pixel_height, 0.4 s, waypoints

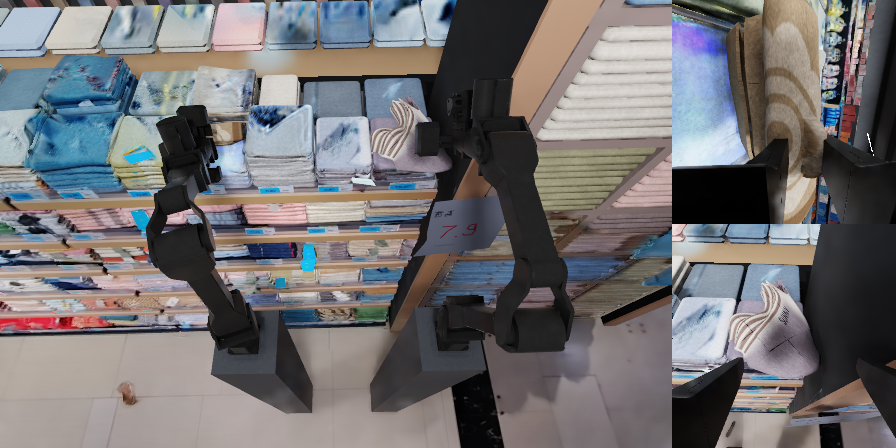R 241 587 549, -2 65 76, 100 -2 4, 86. L -321 708 663, -5 40 91, -3 -92 40, 16. Camera 872, 0 87 50, 100 0 0

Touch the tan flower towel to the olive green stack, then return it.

R454134286500500500500 L212158117510500501494
